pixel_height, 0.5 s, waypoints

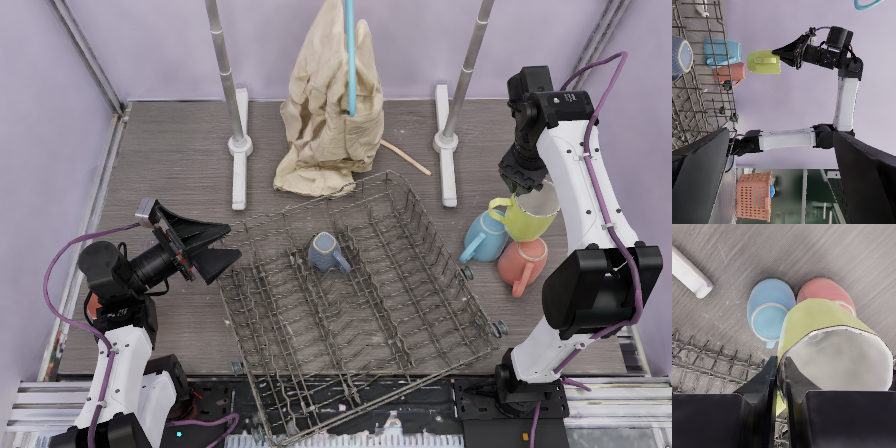R 318 754 501, 31 91 27, 73 -5 -68, 6. L -198 735 385, 79 0 62, -1 -100 1, 88. Camera 977, -2 87 49, 100 2 0

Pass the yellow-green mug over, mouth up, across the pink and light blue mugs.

R514189216501497503494 L226241242500500500501
